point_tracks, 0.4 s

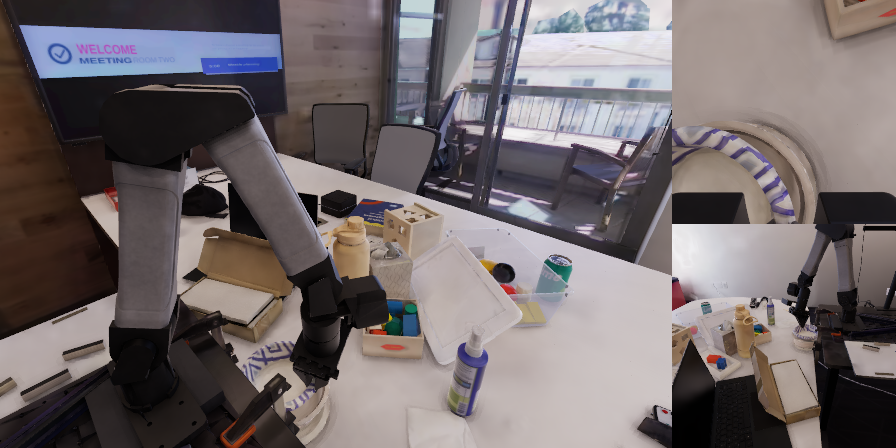R -40 278 564, -2 69 73, 93 27 -23, 9. Camera 592, -2 -90 -44
0: (309.9, 358.5, 0.477)
1: (305.0, 382.1, 0.568)
2: (320.6, 388.7, 0.561)

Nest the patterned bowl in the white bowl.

0: (309.7, 362.1, 0.484)
1: (311.7, 388.7, 0.571)
2: (325.2, 393.6, 0.564)
